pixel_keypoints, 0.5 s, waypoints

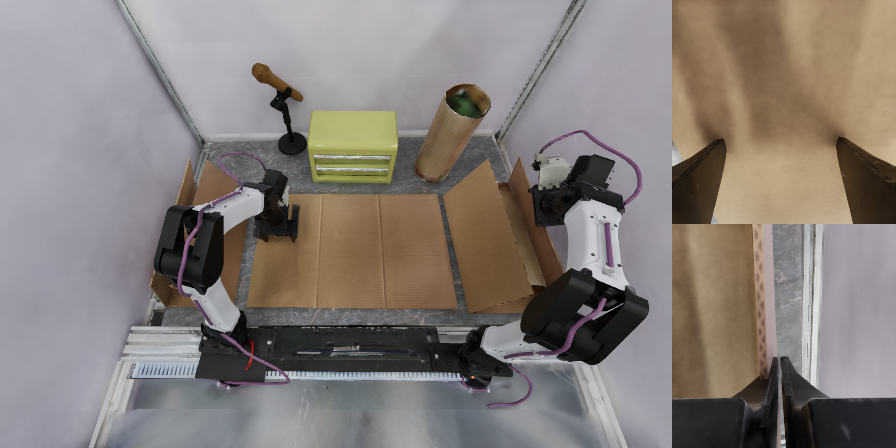R 527 -15 779, 24 -5 97, 96 -11 -24, 3. L -176 43 942, 4 32 95, 100 2 -5, 80. Camera 853, -3 -49 -87

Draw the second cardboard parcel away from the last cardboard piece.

R721494499689492503710490495 L435504505461524504427523503
